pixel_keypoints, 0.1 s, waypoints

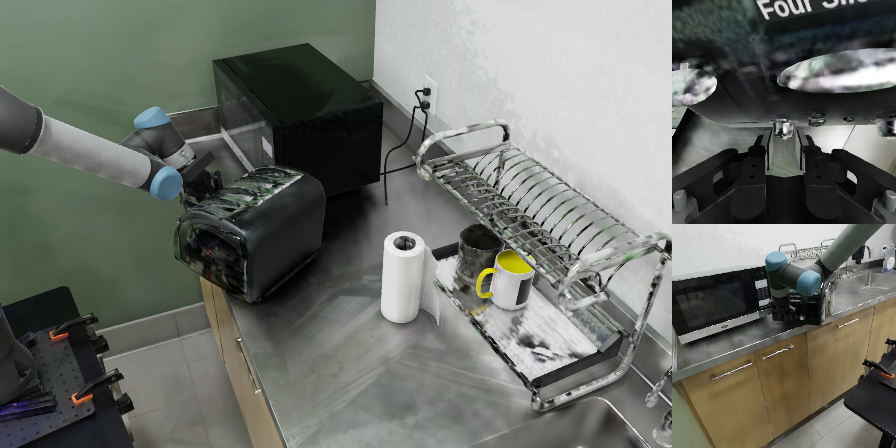R -313 -39 1629, 46 74 48, -58 67 -47, 23. Camera 1009, 0 -80 -60

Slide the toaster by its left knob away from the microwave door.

R361430495390481491384488498
